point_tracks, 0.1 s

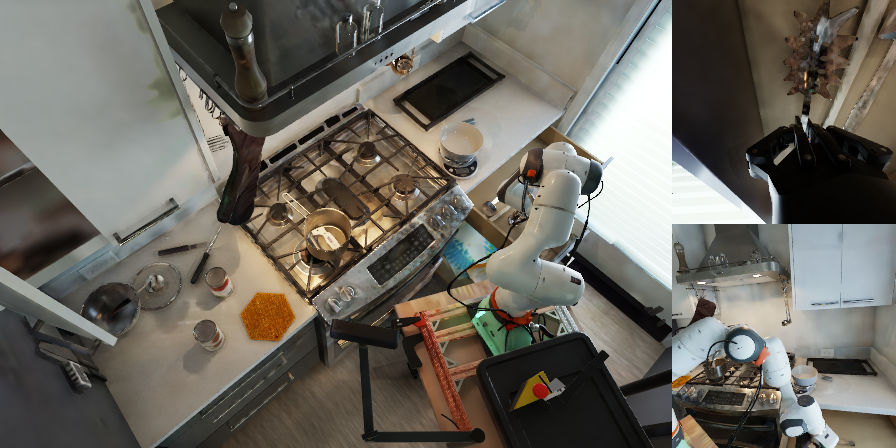R 839 -67 1933, 20 30 93, -64 -68 36, 11. Camera 1517, 0 -49 -87
0: (534.5, 198.7, 1.822)
1: (531.5, 210.9, 1.928)
2: (525.8, 206.2, 1.939)

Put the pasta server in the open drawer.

0: (533.5, 198.9, 1.837)
1: (529.8, 209.2, 1.947)
2: (526.2, 206.2, 1.953)
